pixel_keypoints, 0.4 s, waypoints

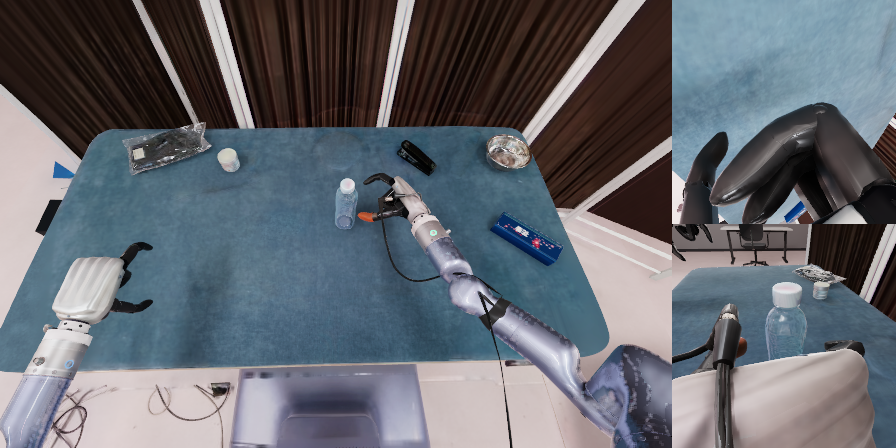R 71 -56 715, -95 -1 32, 16 -87 46, 81, tips 1 79 136, -6 147 150, -15 76 83, -32 81 78, -49 78 72. L -371 101 595, 42 2 91, 0 -100 3, 95, tips 10 70 139, 22 153 144, 24 81 83, 41 86 74, 58 82 68. Camera 725, 1 -48 -88

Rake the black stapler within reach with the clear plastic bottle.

R578415371525472420529414436
